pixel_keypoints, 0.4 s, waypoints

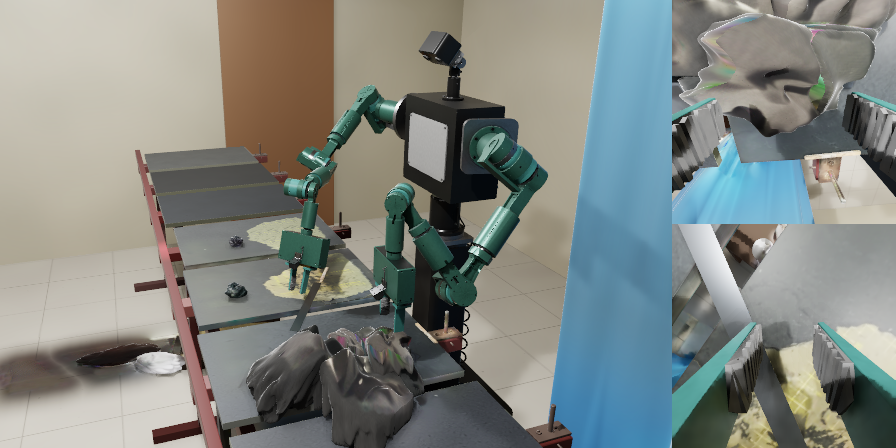R -117 193 1865, -16 98 6, -84 -17 52, 34. L 137 231 1512, 0 94 35, -31 -34 89, 80. Camera 863, 0 -94 -34

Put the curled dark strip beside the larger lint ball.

R503541499505601505493596503 L557574500
